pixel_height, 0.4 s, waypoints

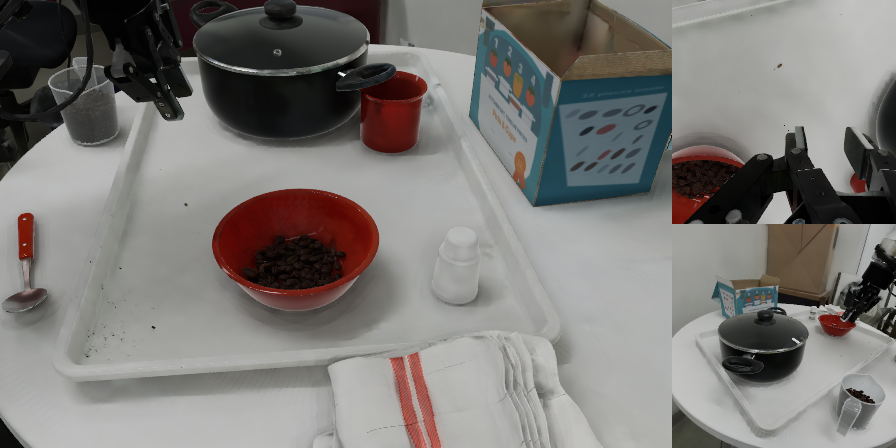R -171 305 604, 24 95 19, 10 -22 97, 36. Camera 442, 0 62 79, 100 0 0

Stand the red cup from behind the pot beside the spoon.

R257072150516459491501
